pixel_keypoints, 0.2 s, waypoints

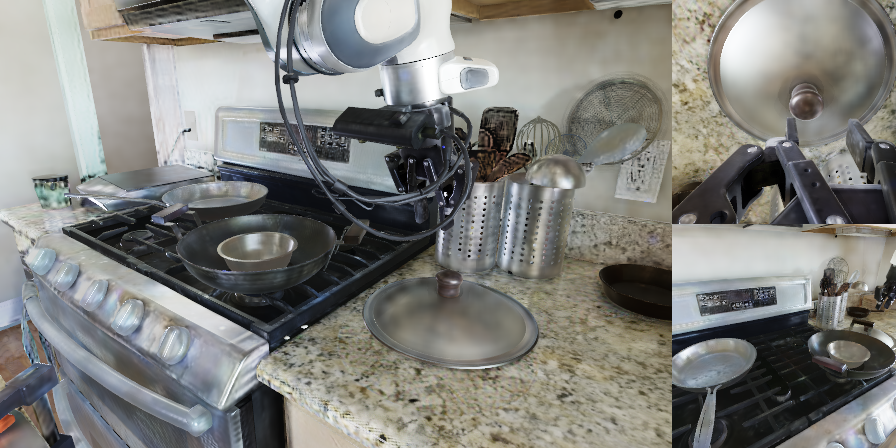R 137 -9 584, 20 87 45, -62 -24 75, 41. Camera 360, -1 -94 -33

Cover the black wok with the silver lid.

R597374512622500519590486511
